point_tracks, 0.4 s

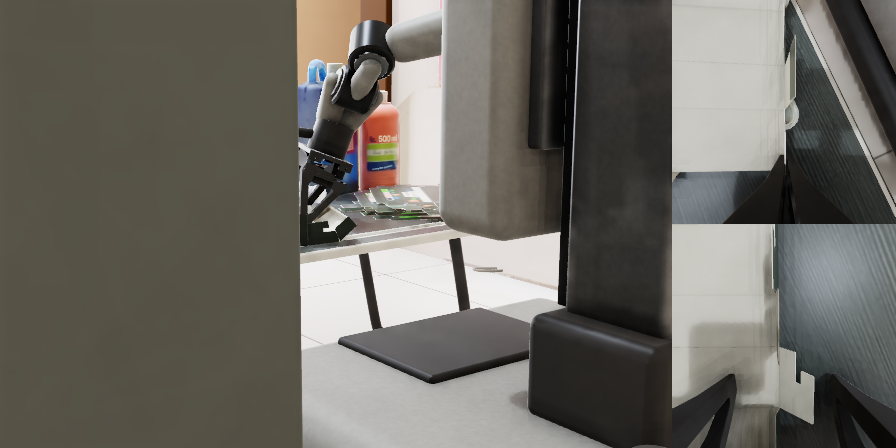R -47 -17 1354, -35 93 11, -22 -19 96, 59. L -107 12 1177, 59 78 19, 22 7 -97, 1. Camera 247, 0 -98 -18
0: (332.7, 133.2, 1.341)
1: (308.8, 217.1, 1.316)
2: (298.5, 207.1, 1.392)
10: (190.6, 156.8, 1.153)
11: (251.4, 234.4, 1.166)
12: (249.1, 233.0, 1.187)

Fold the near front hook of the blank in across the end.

0: (332.7, 133.2, 1.341)
1: (308.8, 217.1, 1.315)
2: (298.3, 207.1, 1.392)
10: (203.3, 145.1, 1.155)
11: (253.1, 229.9, 1.167)
12: (250.7, 228.6, 1.187)
